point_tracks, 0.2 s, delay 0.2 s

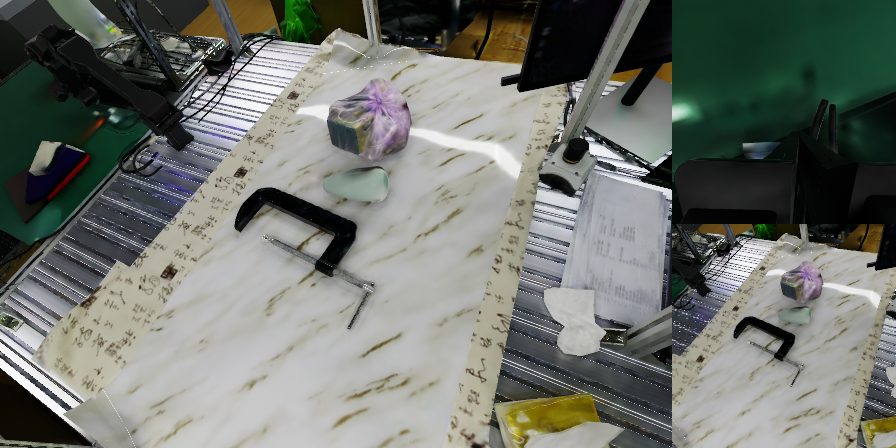R -916 -466 1344, -2 31 95, -76 -62 18, 0. Camera 686, -18 -52 -83
0: (66.9, 75.7, 1.230)
1: (90.7, 99.8, 1.342)
2: (87.2, 96.8, 1.346)

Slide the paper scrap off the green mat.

0: (67.0, 75.3, 1.228)
1: (91.1, 100.0, 1.339)
2: (87.8, 97.1, 1.343)
